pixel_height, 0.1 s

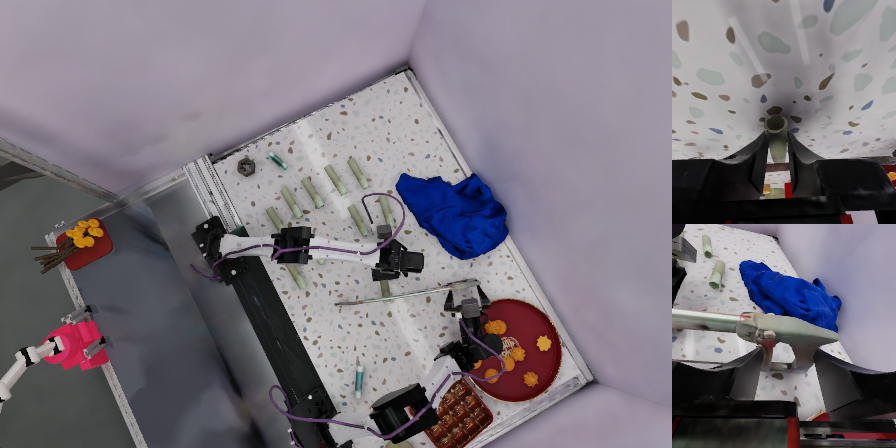R 369 1327 36, -8 13 99, 95 -29 12, 70. L 148 1416 67, 2 100 0, 99 -2 14, 25. Camera 1434, 0 99 16, 100 0 0

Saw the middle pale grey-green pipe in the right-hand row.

R479285104498503494460 L383275015501500500475
